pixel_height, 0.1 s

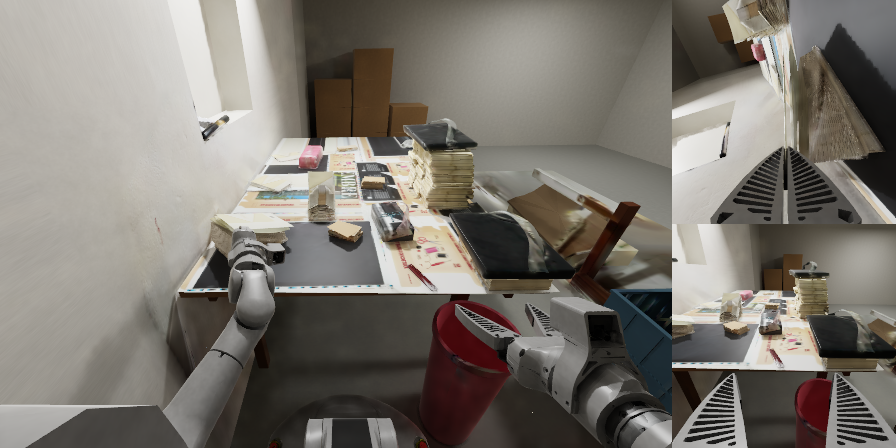R 287 397 347, 0 38 92, 100 -1 0, 118. L -297 447 710, -37 19 91, -18 95 -27, 1. Base. Camera 576, -1 51 86, 100 1 0

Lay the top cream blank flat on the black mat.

R494311179500500500499 L242229142505500497499 B500500500
